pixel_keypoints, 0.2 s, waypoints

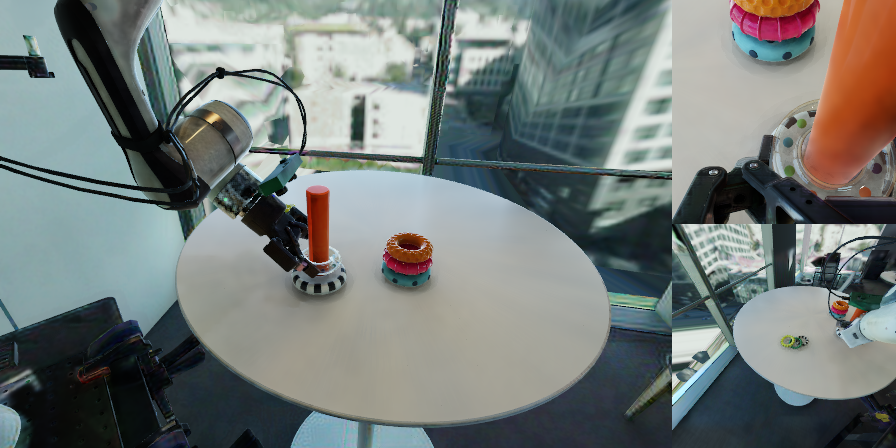R -27 69 641, 75 63 20, -15 46 -87, 83. Camera 417, 1 -88 -48

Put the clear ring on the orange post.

R440496514492541486485569544
